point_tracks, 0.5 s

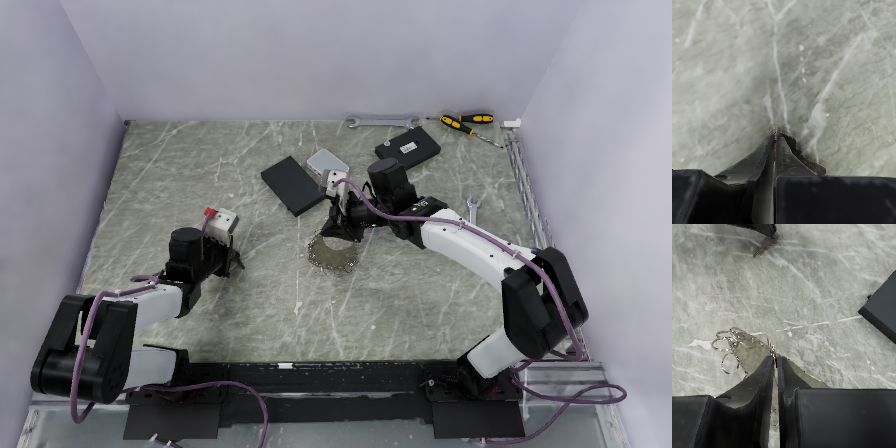R -23 12 913, -89 12 45, 14 -85 51, 4. L -247 65 1029, 32 -40 86, 92 34 -18, 3. Camera 957, 3 -51 -86
0: (378.3, 222.9, 0.859)
1: (324.3, 234.6, 0.907)
2: (326.1, 225.0, 0.919)
10: (202.3, 276.7, 0.925)
11: (236.0, 253.0, 1.027)
12: (227.5, 249.6, 1.031)

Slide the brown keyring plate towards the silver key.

0: (348.9, 240.3, 0.919)
1: (298.3, 243.5, 0.965)
2: (300.7, 235.9, 0.975)
10: (202.4, 276.7, 0.925)
11: (235.5, 252.8, 1.027)
12: (228.1, 249.8, 1.031)
